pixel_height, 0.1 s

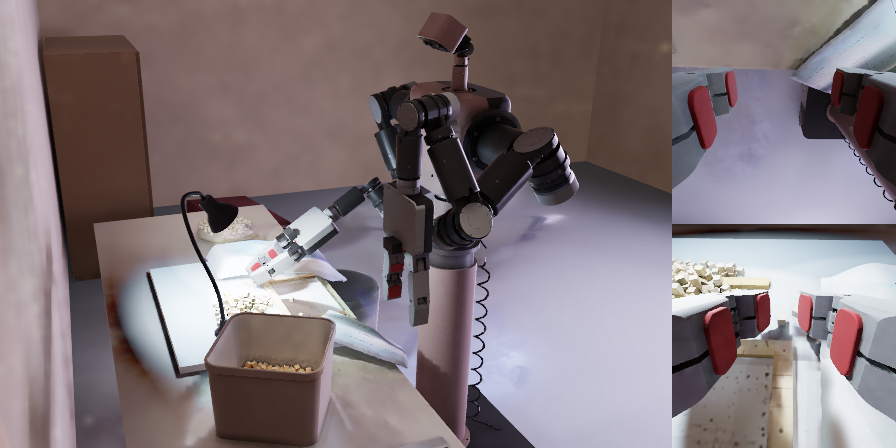R -229 820 1834, -79 53 -32, -36 3 93, 35. L 146 698 1396, 1 100 3, -34 -3 94, 104. Camera 851, 0 34 94, 100 0 0

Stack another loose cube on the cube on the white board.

R252277027500500500497 L405307152500500500501
